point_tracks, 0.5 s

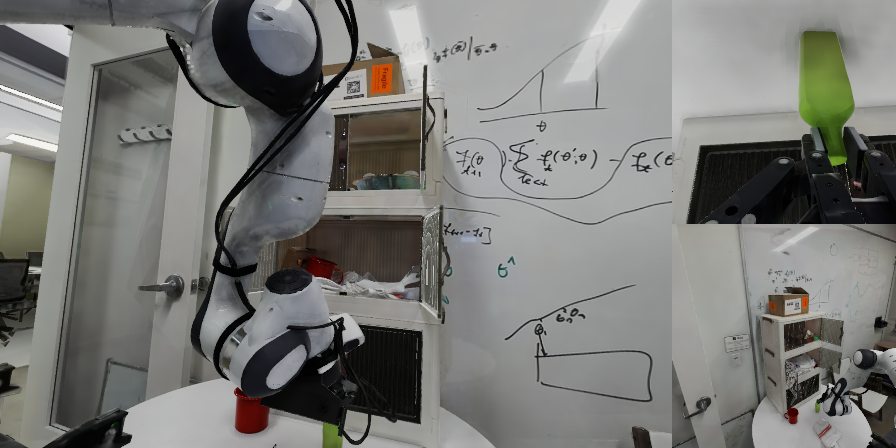R -5 365 666, 21 83 52, -92 -1 39, 20. Camera 423, 4 -100 8
0: (319.7, 369.1, 0.604)
1: (342.7, 407.4, 0.658)
2: (324.5, 403.0, 0.674)

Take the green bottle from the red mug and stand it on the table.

0: (319.6, 368.8, 0.604)
1: (337.7, 406.0, 0.662)
2: (328.5, 403.9, 0.670)
